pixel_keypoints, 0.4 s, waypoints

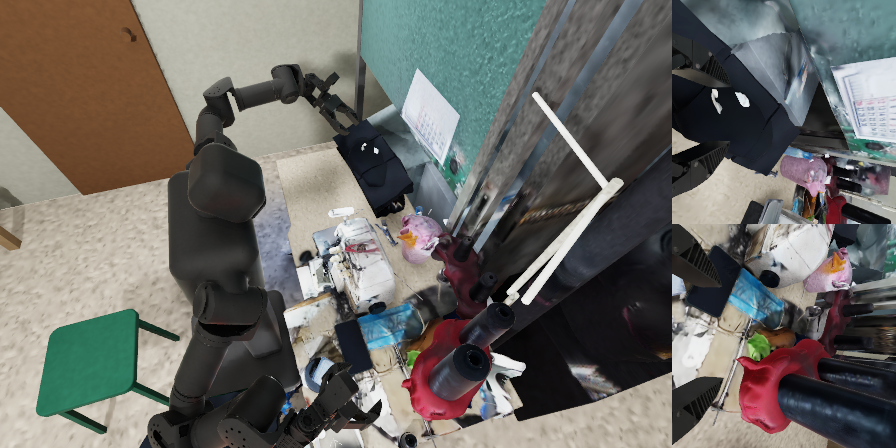R 74 380 818, 62 -7 78, 64 62 -46, 94. L 64 -374 1331, 72 69 12, -57 68 -46, 63. Camera 1079, 0 -58 -81

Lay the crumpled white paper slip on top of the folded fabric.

done
